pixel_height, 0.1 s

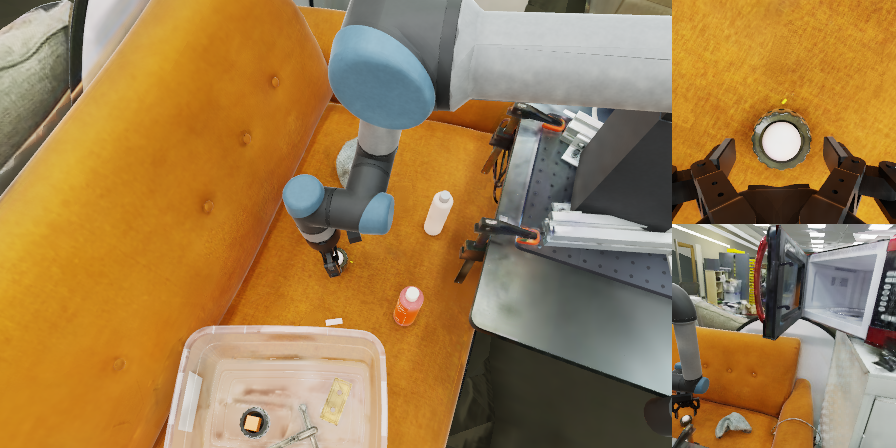R -6 1053 436, 19 98 0, 18 -3 -98, 77. Camera 1102, 0 90 44, 100 0 0

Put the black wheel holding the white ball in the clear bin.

R335259028500500499499
